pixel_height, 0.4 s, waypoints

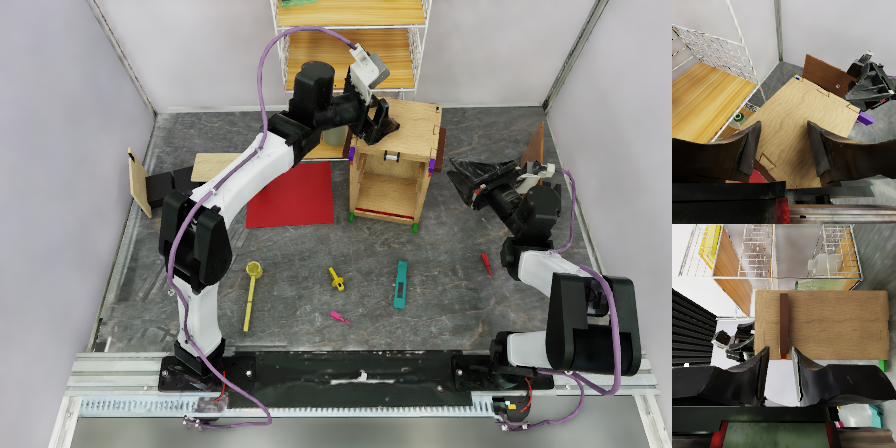R 231 737 555, -45 -1 89, 0 100 2, 35. L 83 666 643, 86 21 47, 47 3 -88, 69. Camera 955, -2 87 50, 100 3 0

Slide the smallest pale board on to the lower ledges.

R457173210497498500501 L384118273496501503501
